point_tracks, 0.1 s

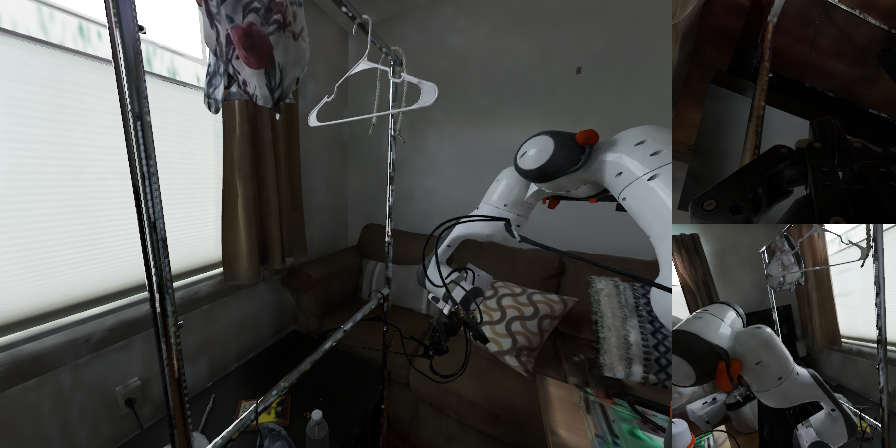R 318 447 834, -36 90 25, -19 19 -96, 6. Camera 807, -1 -98 -17
0: (446.1, 327.1, 0.804)
1: (428.7, 352.3, 0.847)
2: (430.0, 357.7, 0.822)

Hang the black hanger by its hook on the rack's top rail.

0: (447.8, 319.1, 0.792)
1: (430.5, 346.1, 0.830)
2: (431.6, 350.1, 0.810)
